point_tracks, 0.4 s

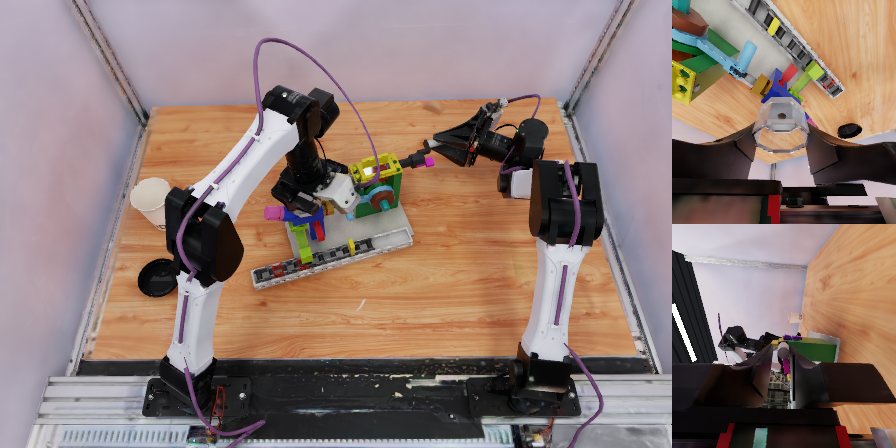R 225 -183 1038, -90 -38 23, 3 46 89, 25. L -67 -56 959, 16 58 80, -55 72 -41, 66. Camera 955, -4 -51 -86
0: (491.8, 159.7, 1.011)
1: (440.3, 134.0, 1.019)
2: (437.0, 146.7, 1.058)
10: (288.6, 154.9, 0.862)
11: (290.1, 211.3, 0.941)
12: (314.9, 181.4, 0.976)

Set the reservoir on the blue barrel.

0: (491.7, 159.8, 1.011)
1: (440.2, 134.1, 1.019)
2: (436.9, 146.6, 1.058)
10: (288.7, 155.4, 0.866)
11: (291.9, 210.5, 0.945)
12: (314.4, 185.0, 0.976)
